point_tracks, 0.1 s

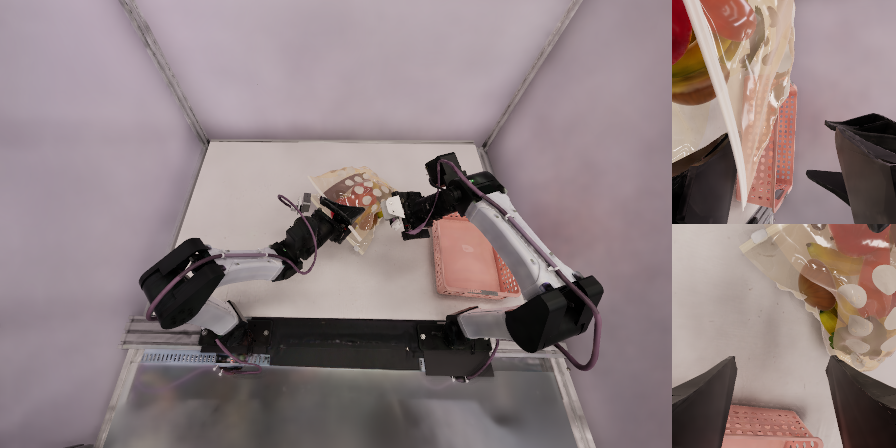R 175 -4 752, -61 28 74, -21 -96 20, 65. L 49 -24 793, 58 -60 55, 22 -54 -81, 70. Camera 838, -1 -50 -87
0: (440.1, 207.8, 0.664)
1: (404.8, 237.7, 0.744)
2: (396.8, 207.5, 0.761)
10: (328.4, 242.5, 0.726)
11: (357.8, 206.2, 0.756)
12: (349.2, 224.2, 0.829)

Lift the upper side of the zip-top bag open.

0: (440.2, 207.8, 0.664)
1: (404.9, 237.8, 0.744)
2: (396.8, 207.3, 0.761)
10: (327.3, 225.8, 0.690)
11: (360.4, 191.0, 0.724)
12: (350.1, 211.3, 0.795)
